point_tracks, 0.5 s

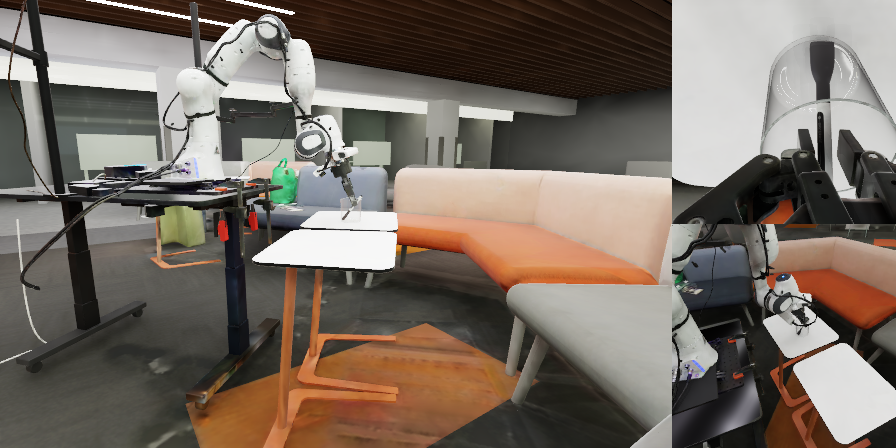R 69 -83 1420, 34 93 16, 3 -18 98, 25. Camera 256, 0 -98 -19
0: (343.4, 173.4, 1.401)
1: (353.9, 203.4, 1.398)
2: (353.7, 202.0, 1.442)

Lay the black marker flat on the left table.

0: (343.4, 175.0, 1.401)
1: (354.0, 204.9, 1.399)
2: (353.8, 203.5, 1.442)
